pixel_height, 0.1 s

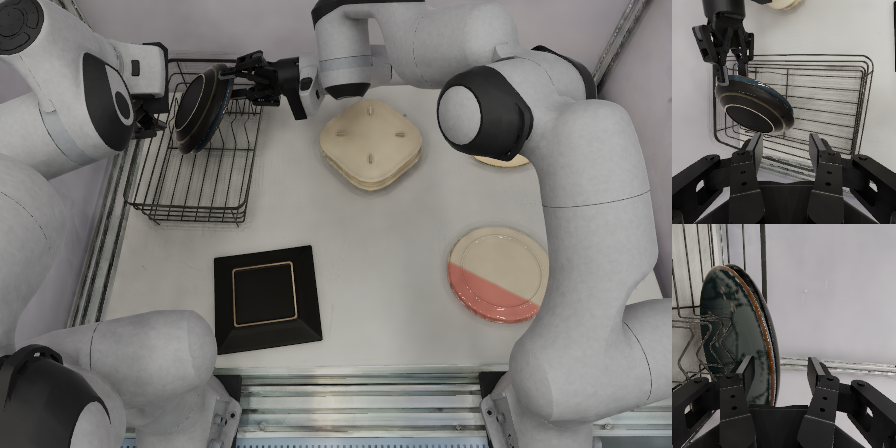R -248 788 774, -99 15 2, -15 -99 2, 48. L -320 637 576, 7 89 44, 1 44 -90, 42. Camera 973, -3 87 48, 100 4 0

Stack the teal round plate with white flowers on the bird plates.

R230084181501501501501 L157109336500500500499
